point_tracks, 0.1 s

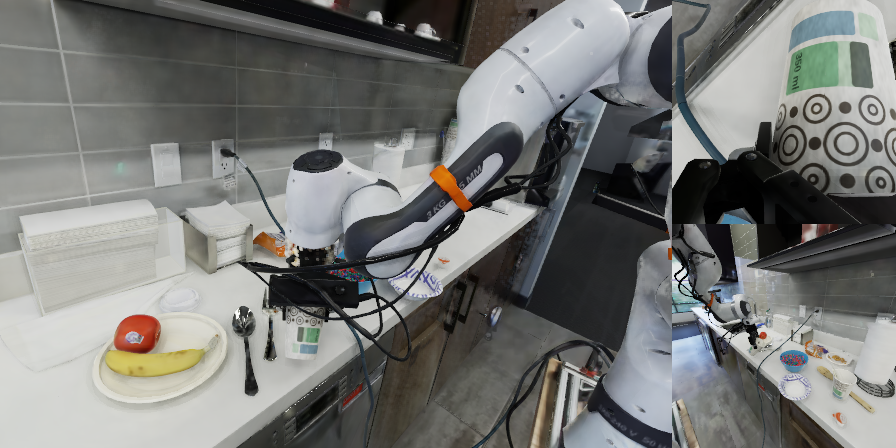R -60 184 684, -10 80 59, -99 -6 -9, 78. Camera 535, 11 -91 -40
0: (308.9, 273.6, 0.613)
1: (330.4, 318.0, 0.688)
2: (280.8, 316.2, 0.680)

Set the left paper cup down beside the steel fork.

0: (306.6, 267.5, 0.640)
1: (326.6, 319.0, 0.697)
2: (277.6, 316.9, 0.687)
